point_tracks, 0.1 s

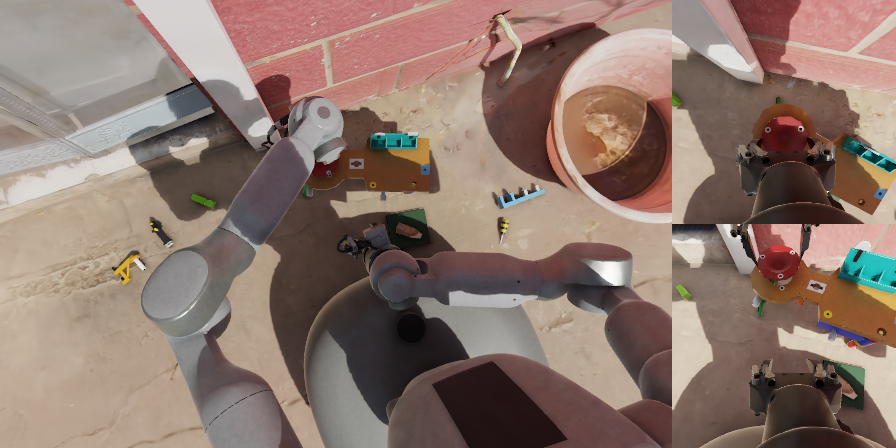R 57 16 1034, -18 -28 94, 92 -38 6, 66. L -35 -156 1000, 0 5 100, 87 -49 3, 84. Camera 1142, 0 -5 -100
0: (370.9, 245.8, 0.921)
1: (343.0, 236.7, 1.032)
2: (373.9, 223.7, 1.037)
10: (320.1, 149.1, 0.880)
11: (340.3, 150.4, 1.001)
12: (303.6, 170.9, 0.998)

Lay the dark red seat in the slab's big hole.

0: (367.3, 246.9, 0.928)
1: (341.2, 237.4, 1.040)
2: (372.5, 225.4, 1.044)
10: (320.3, 149.8, 0.886)
11: (333.2, 155.1, 1.006)
12: (311.1, 167.4, 1.005)
